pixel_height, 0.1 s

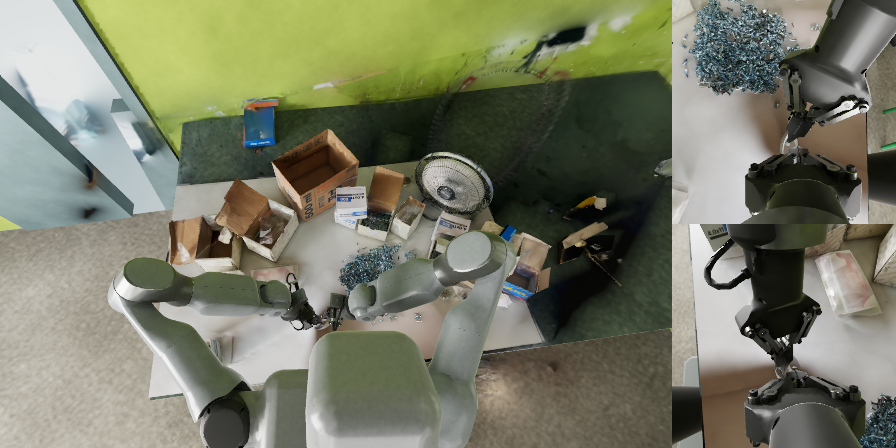R -28 1204 244, -40 92 4, 9 0 100, 2. L -38 1216 227, 48 88 -4, 30 -21 -93, 1. Camera 1288, 1 89 45, 100 -1 0

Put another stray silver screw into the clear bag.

R324317079500500500498 L322322072500500500499
